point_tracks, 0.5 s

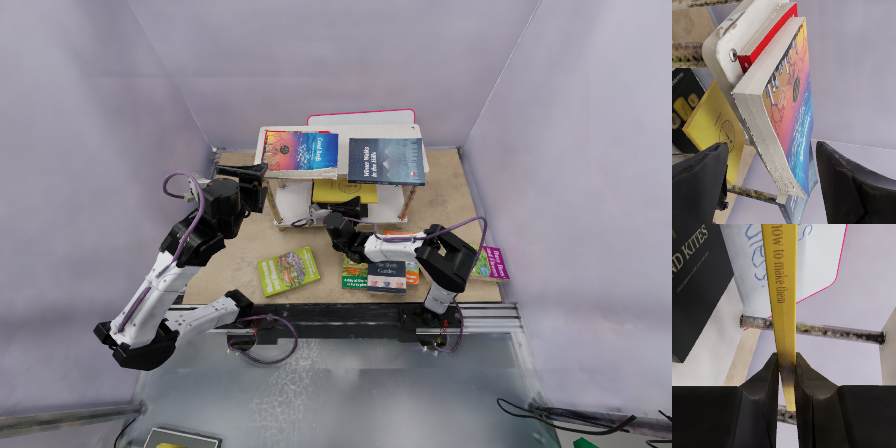R 65 -79 914, 7 -76 65, 2 -65 -76, 9. L -189 -116 697, 1 -69 73, 18 -71 -68, 68. Camera 952, -1 -49 -87
0: (354.9, 227.9, 0.836)
1: (355.3, 203.3, 0.925)
2: (356.0, 197.1, 0.903)
10: (250.3, 209.0, 0.609)
11: (261.4, 163.4, 0.667)
12: (261.6, 192.1, 0.726)

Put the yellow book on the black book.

0: (352.2, 232.6, 0.890)
1: (350.8, 207.9, 0.975)
2: (351.0, 203.9, 0.960)
10: (274.7, 207.1, 0.595)
11: (282.5, 157.6, 0.644)
12: (282.7, 188.8, 0.712)
